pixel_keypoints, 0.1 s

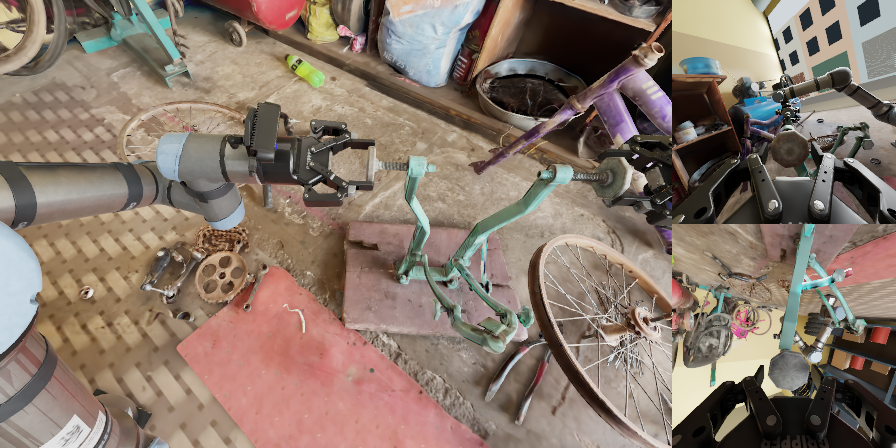R 410 -71 465, -100 -6 4, -7 91 -40, 76. L 54 -92 482, 100 5 -4, -6 95 -30, 69. Camera 751, -1 -57 -82

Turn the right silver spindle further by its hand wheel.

R852437502764391502781473503 L458407502534446488535382514
